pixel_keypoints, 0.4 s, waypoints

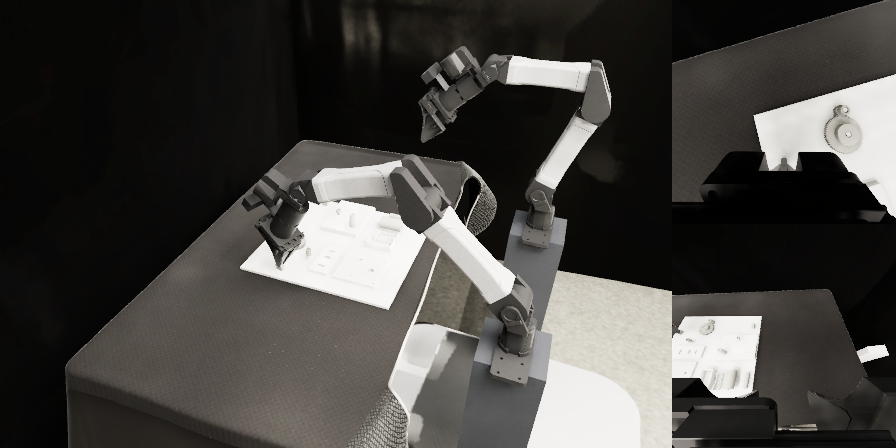R 256 -248 1517, -68 43 60, 40 -48 78, 74. L -133 92 1330, -40 54 74, 64 -41 65, 7. Camera 819, 0 -85 -53

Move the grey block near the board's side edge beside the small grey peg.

R628330500588375500597357500 L464507491448544490443550493
